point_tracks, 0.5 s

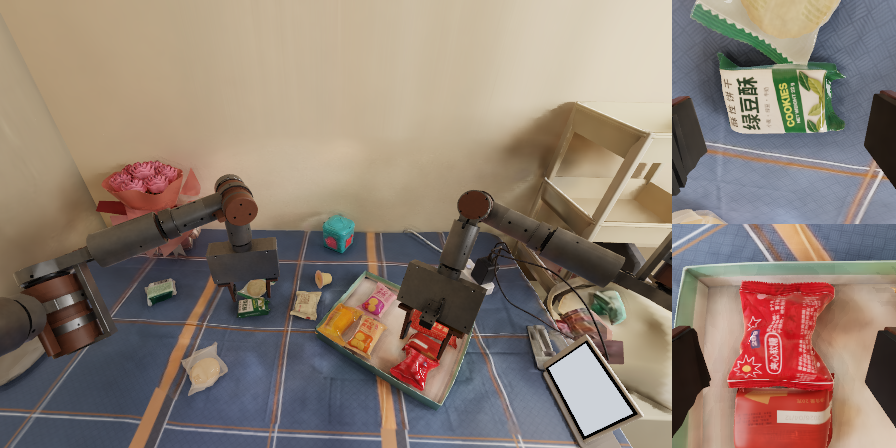R 172 233 635, -28 94 18, -82 -33 46, 69. L -203 165 771, -1 81 58, 99 -9 14, 72. Base. Camera 639, 1 -82 -58
0: (443.4, 286.4, 0.614)
1: (444.4, 352.9, 0.615)
2: (402.2, 330.3, 0.656)
10: (243.9, 254.6, 0.701)
11: (271.1, 290.2, 0.777)
12: (232.0, 294.7, 0.764)
base: (0.000, 0.000, 0.000)

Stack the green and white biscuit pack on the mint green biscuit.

0: (443.4, 286.5, 0.614)
1: (444.4, 353.0, 0.615)
2: (402.1, 330.4, 0.656)
10: (244.8, 262.0, 0.714)
11: (271.1, 296.2, 0.791)
12: (232.9, 300.7, 0.778)
